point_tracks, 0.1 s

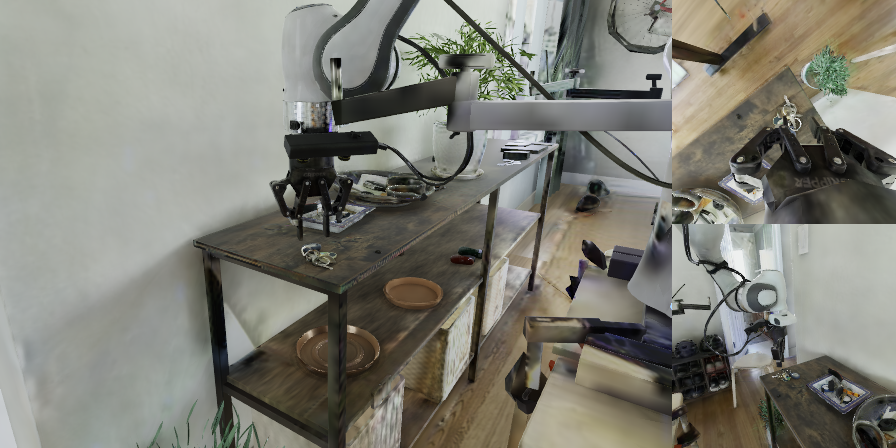R -39 13 773, 0 95 33, -95 10 -28, 42. Camera 322, 0 -95 -32
0: (311.6, 161.9, 0.734)
1: (330.4, 229.5, 0.782)
2: (295.2, 233.3, 0.764)

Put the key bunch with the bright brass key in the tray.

0: (311.0, 180.8, 0.747)
1: (329.4, 246.5, 0.794)
2: (294.8, 250.3, 0.777)
